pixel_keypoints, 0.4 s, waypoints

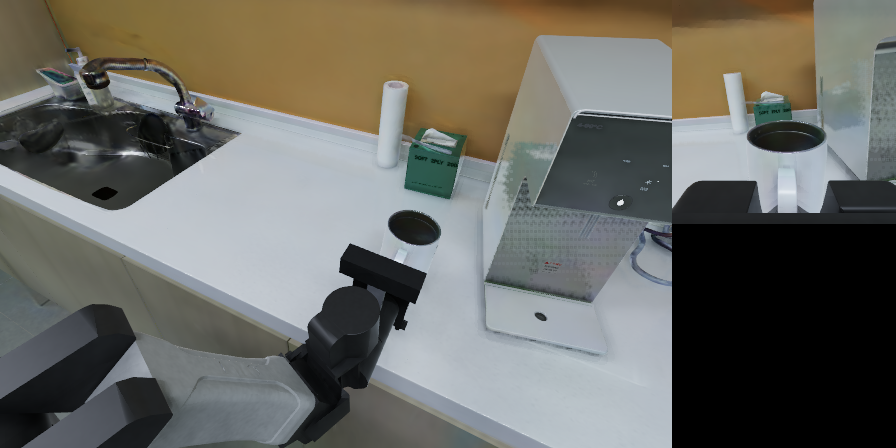R 90 77 574, 44 -62 65, 90 34 -27, 11. Camera 544, 0 -76 -65

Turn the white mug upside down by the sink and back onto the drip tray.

R602694529654620473665635466
